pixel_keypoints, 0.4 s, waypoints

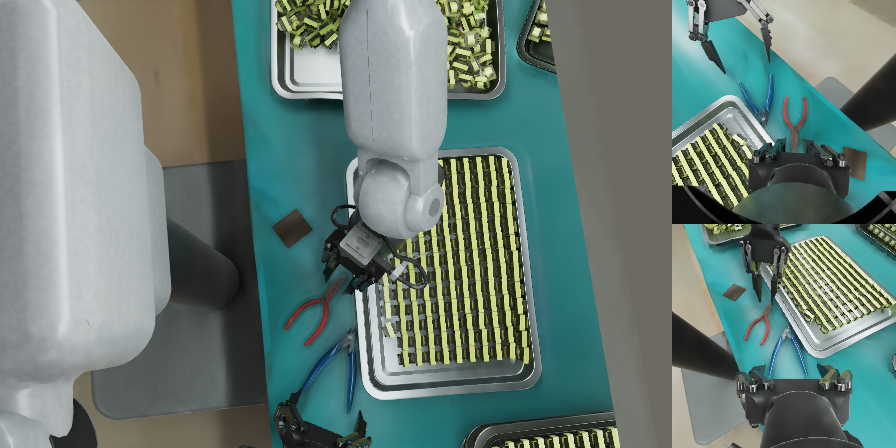R -8 259 1012, 16 -32 93, 93 36 -3, 89. L 1 93 1059, -26 47 84, -79 -60 9, 30. Camera 1098, 0 -15 -99

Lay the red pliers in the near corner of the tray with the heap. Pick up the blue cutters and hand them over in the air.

R483801558463715552529752553 L516553528484588525507615526
